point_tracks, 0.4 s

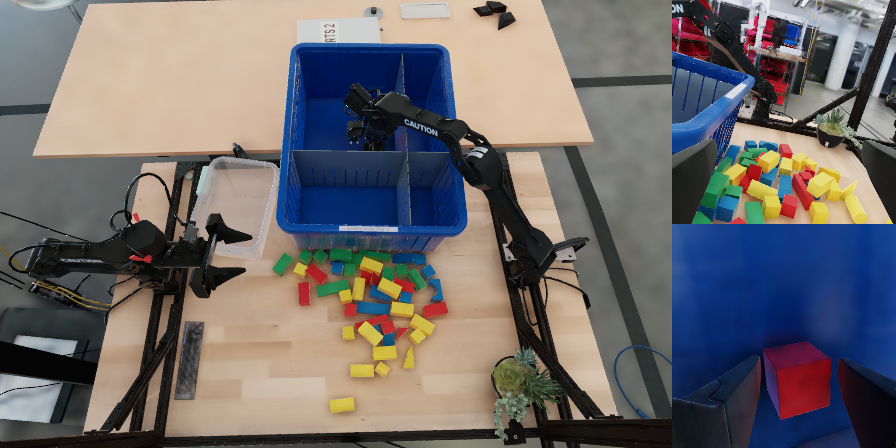R 112 -254 1205, -1 5 100, 5 -100 5, 39. L -198 63 853, 100 -2 -6, -2 78 -63, 80. Camera 1026, -1 -44 -90
0: (378.0, 127.9, 1.085)
1: (372.9, 149.3, 1.204)
2: (373.8, 129.9, 1.207)
10: (188.2, 254.6, 0.860)
11: (239.1, 273.8, 0.822)
12: (247.0, 235.2, 0.885)

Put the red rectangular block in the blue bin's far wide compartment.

0: (380.7, 120.6, 1.039)
1: (373.6, 147.9, 1.157)
2: (375.0, 118.2, 1.161)
10: (188.3, 254.6, 0.861)
11: (239.1, 273.8, 0.822)
12: (247.1, 235.2, 0.885)
